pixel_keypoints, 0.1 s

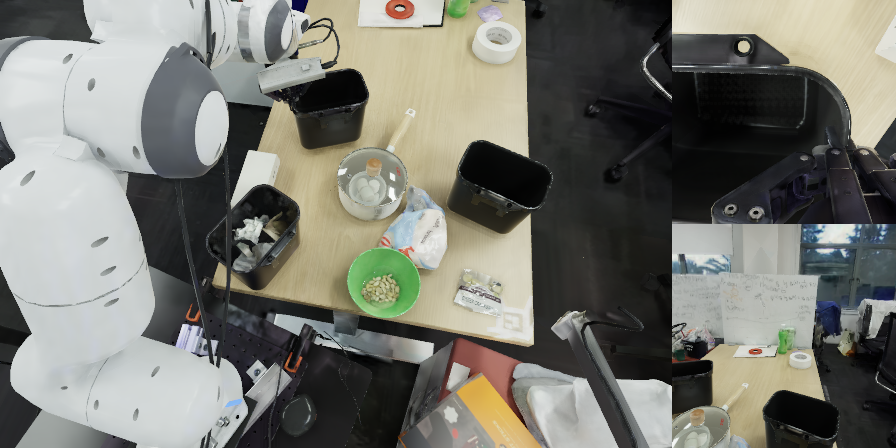R -107 -291 962, 7 44 89, -96 27 -5, 4. Camera 885, -1 -44 -90

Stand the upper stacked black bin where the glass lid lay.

R447267507460323507454325507
